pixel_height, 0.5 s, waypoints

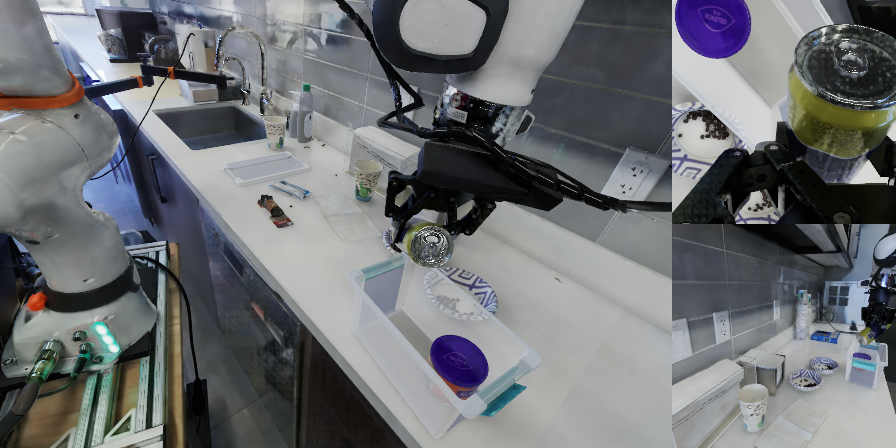R 145 280 383, -9 99 9, -99 -10 12, 58. Camera 514, 5 56 82, 100 -9 0

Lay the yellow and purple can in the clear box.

R417302117508503499460
